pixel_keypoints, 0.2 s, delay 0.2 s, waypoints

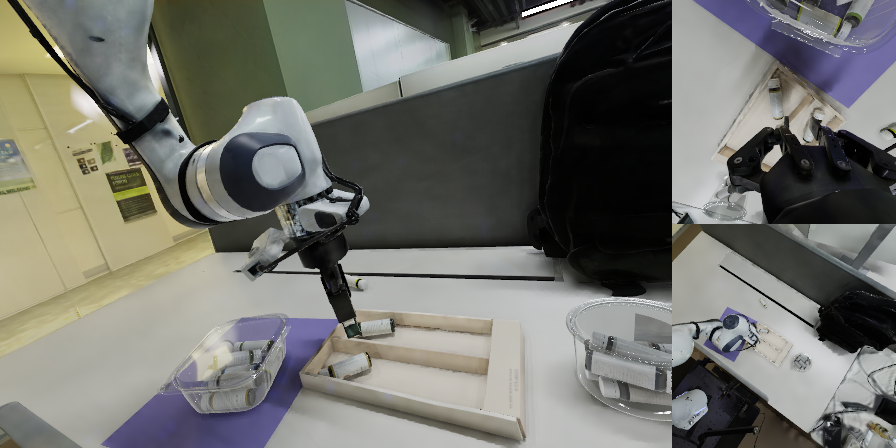R 22 156 518, 32 91 25, -11 -23 97, 36. Camera 341, -22 -94 -24

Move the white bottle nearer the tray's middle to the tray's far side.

R484561439510685437503655443
